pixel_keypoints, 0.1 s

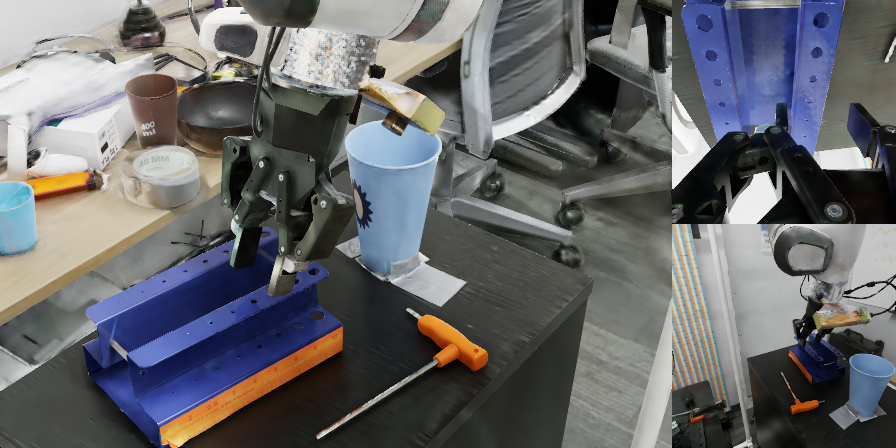R -60 37 827, -25 90 36, 65 43 -63, 48. Camera 614, 0 -82 -57

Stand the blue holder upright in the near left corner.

R454401511394569512447632509
